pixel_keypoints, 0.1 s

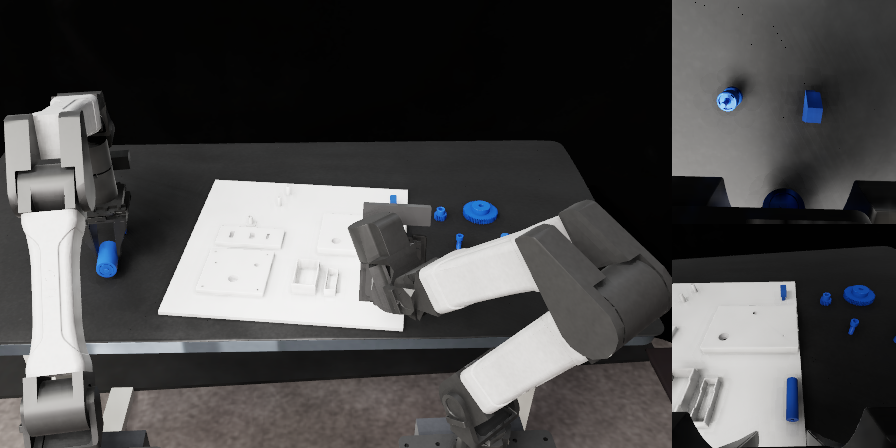R 82 96 1083, 6 -16 98, 100 5 -5, 41. L -385 52 1200, 0 83 55, 99 -10 14, 29. Camera 776, 0 -81 -59

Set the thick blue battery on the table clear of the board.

R558632500540598501577602500 L259460505279549502267551505
